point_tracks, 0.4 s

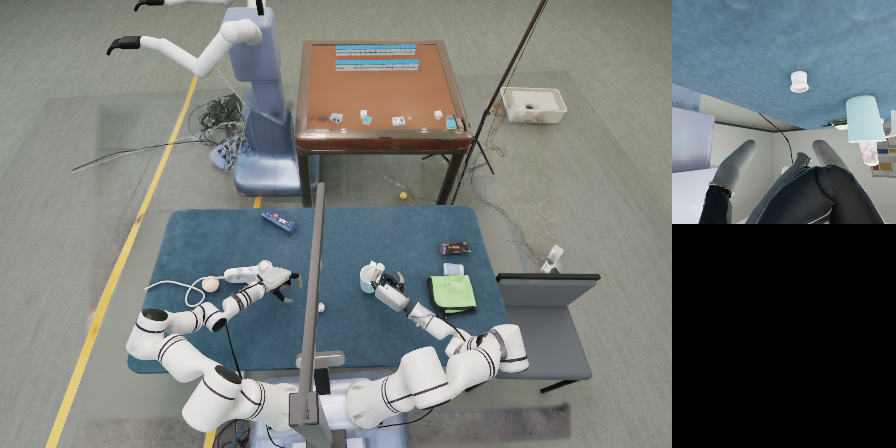R 179 168 1218, 9 -53 85, -99 -11 3, 52, tips -19 88 128, -32 132 146, -28 70 86, -43 79 73, -62 80 69. L -147 245 1272, 76 60 25, 44 -76 48, 51, tips 21 87 126, 42 130 147, 33 79 77, 44 85 63, 57 82 49. Camera 1310, -1 -56 -83
0: (390.2, 298.5, 1.116)
1: (399.4, 274.9, 1.216)
2: (378.2, 272.4, 1.219)
3: (-0.019, 0.088, 0.128)
4: (-0.032, 0.132, 0.146)
5: (-0.028, 0.070, 0.086)
6: (-0.043, 0.079, 0.073)
7: (-0.062, 0.080, 0.069)
10: (267.2, 274.1, 1.242)
11: (299.5, 284.7, 1.289)
12: (289.6, 301.8, 1.255)
13: (0.021, 0.087, 0.126)
14: (0.042, 0.130, 0.147)
15: (0.033, 0.079, 0.077)
16: (0.044, 0.085, 0.063)
17: (0.057, 0.082, 0.049)

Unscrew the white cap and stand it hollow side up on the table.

0: (398.2, 294.9, 1.099)
1: (408.1, 271.3, 1.198)
2: (384.8, 268.5, 1.202)
4: (-0.032, 0.131, 0.146)
10: (267.2, 274.1, 1.242)
11: (300.0, 283.8, 1.291)
12: (289.1, 302.7, 1.253)
